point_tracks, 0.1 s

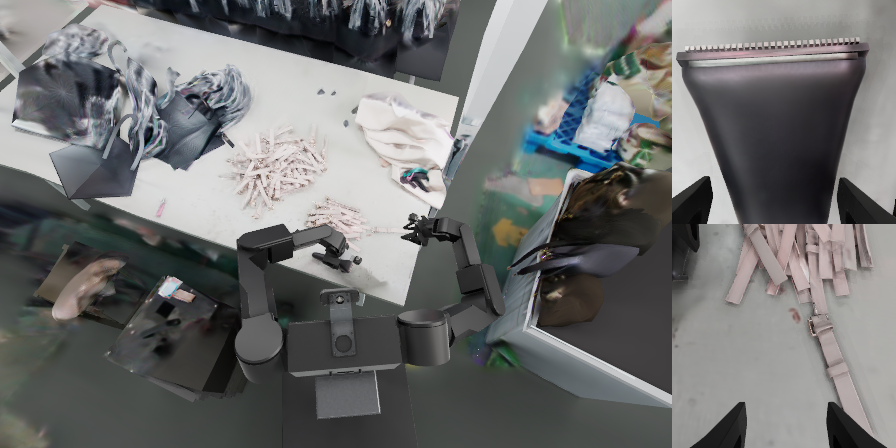R 268 34 1356, -72 10 69, 30 -85 44, 40. L 1 147 1413, 2 48 88, -43 80 -43, 63. Camera 1354, -2 -47 -88
0: (432.8, 230.0, 1.274)
1: (403.1, 239.5, 1.343)
2: (406.4, 226.2, 1.370)
10: (335.7, 247.9, 1.307)
11: (331.9, 269.1, 1.395)
12: (340.6, 251.8, 1.430)

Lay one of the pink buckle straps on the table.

0: (432.8, 230.0, 1.274)
1: (403.1, 239.4, 1.343)
2: (406.4, 226.2, 1.369)
10: (335.0, 238.9, 1.272)
11: (331.1, 261.2, 1.360)
12: (340.2, 243.3, 1.396)
